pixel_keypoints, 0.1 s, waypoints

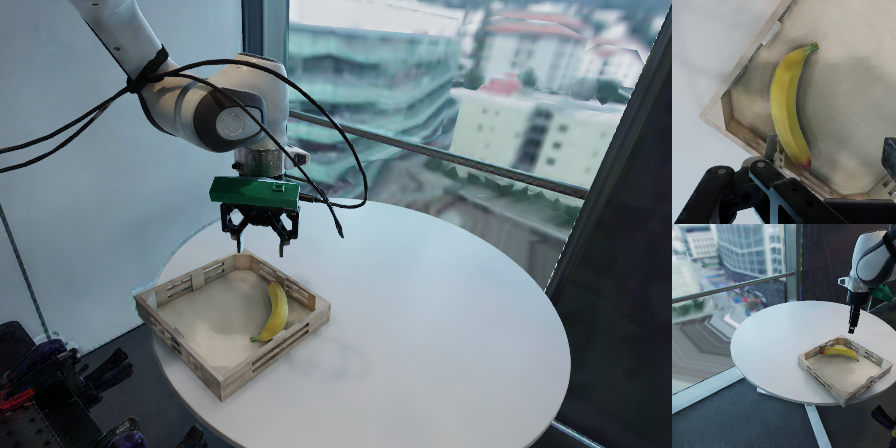R -144 53 719, -9 88 48, -100 -9 -1, 72. Camera 587, 9 -88 -47

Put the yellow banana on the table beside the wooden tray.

R444506580464582578422579572
